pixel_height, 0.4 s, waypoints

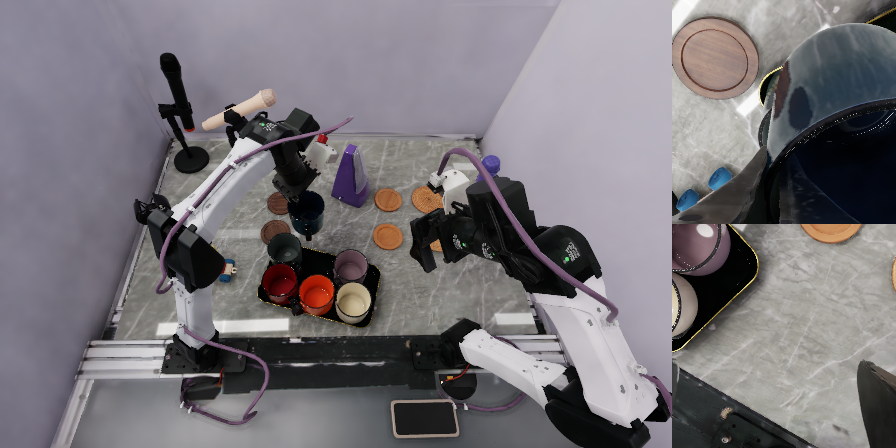R 204 555 297, -37 71 60, 85 0 52, 88. L -85 648 457, 20 96 21, 71 1 -70, 7. Camera 858, 2 86 51, 100 -2 0

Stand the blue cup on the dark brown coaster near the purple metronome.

R432240303500500500501 L283190191497434500493
